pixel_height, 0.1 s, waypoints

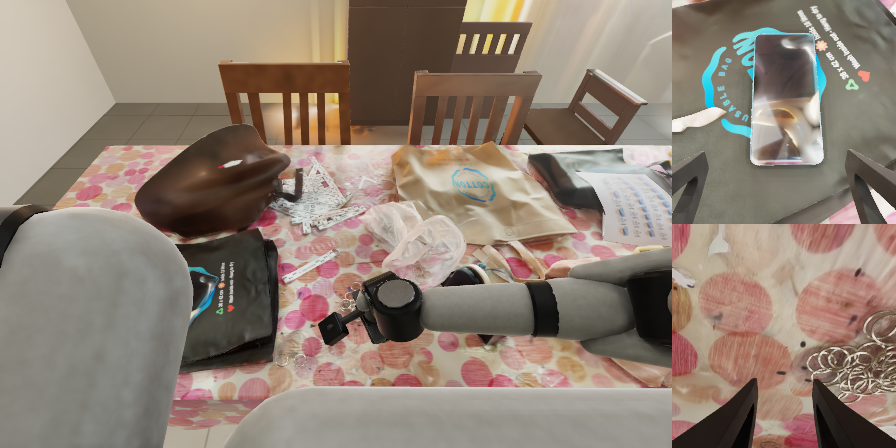R 90 608 305, 15 99 5, -35 1 94, 35. L -363 546 293, 22 69 68, 95 -1 -31, 88. Base. Camera 658, 0 71 70, 100 0 0

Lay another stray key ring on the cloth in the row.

R405326050500500498501 L134320111500501501502 B500500499
